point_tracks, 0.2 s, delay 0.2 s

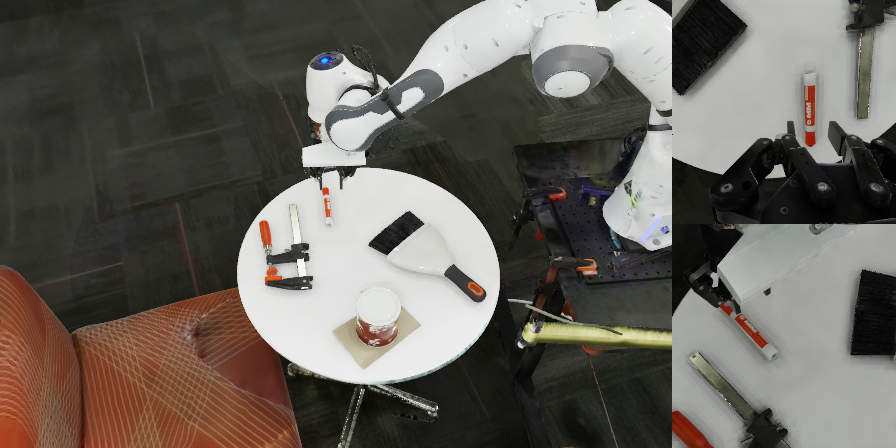R -12 -95 1483, 2 67 75, -100 4 0, 44. Camera 1173, -1 -64 -77
0: (329.5, 146.1, 1.393)
1: (344.4, 183.9, 1.483)
2: (317.8, 184.8, 1.483)

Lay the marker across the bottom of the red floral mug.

0: (324.2, 148.9, 1.395)
1: (339.0, 184.8, 1.488)
2: (312.4, 185.8, 1.487)
